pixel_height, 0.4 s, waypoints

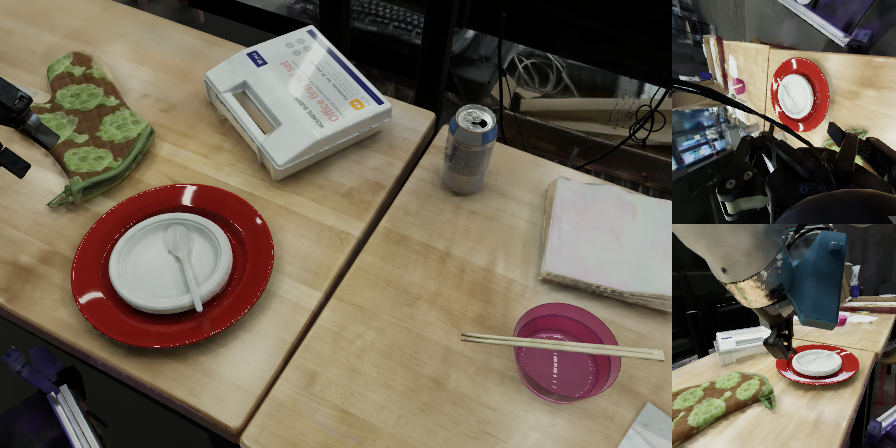R -345 555 539, 69 69 -19, -67 72 20, 88. Camera 719, 0 78 62, 100 0 0

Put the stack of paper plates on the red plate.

R034155173498501498500
